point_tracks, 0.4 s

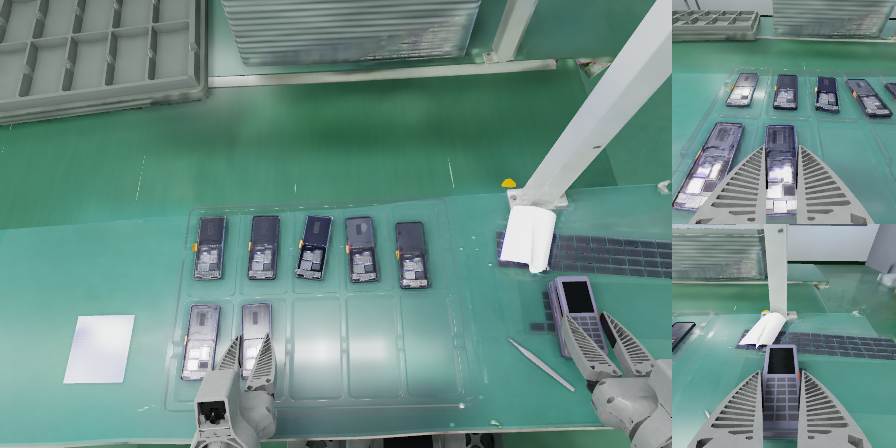R 394 155 649, 2 -52 85, 100 -3 -4, 50. L -135 196 676, -2 -43 90, 100 -9 -2, 38. Camera 732, -5 -39 -92
0: (633.0, 389.0, 0.547)
1: (564.9, 323.4, 0.650)
2: (610.2, 322.6, 0.648)
10: (238.9, 404.2, 0.568)
11: (270.8, 342.3, 0.676)
12: (235.4, 345.2, 0.677)

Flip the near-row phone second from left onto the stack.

0: (630.5, 389.2, 0.552)
1: (566.4, 324.0, 0.655)
2: (604.8, 323.3, 0.653)
10: (241.2, 391.3, 0.588)
11: (268.6, 333.4, 0.696)
12: (240.5, 335.8, 0.697)
